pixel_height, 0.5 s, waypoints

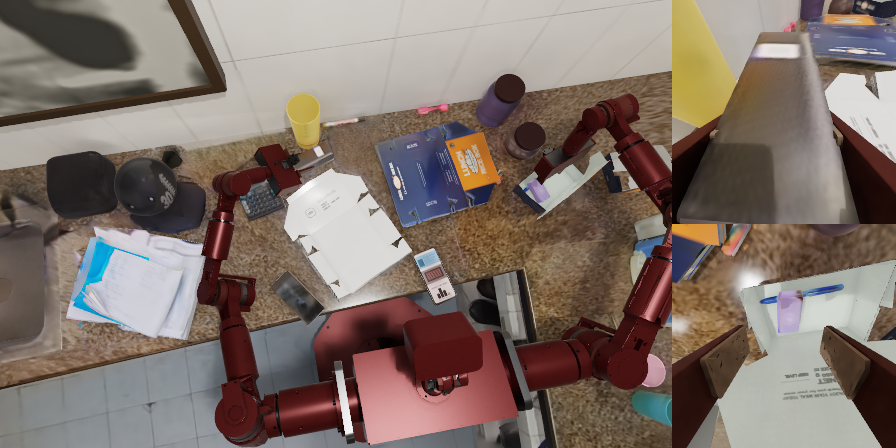R 626 1207 423, 9 99 -14, 86 -1 51, 55. L -96 1248 477, 72 55 42, 49 4 -87, 42. Camera 1345, 0 98 22, 100 0 0

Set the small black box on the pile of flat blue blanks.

R550175133499501500499 L305165124500500501458
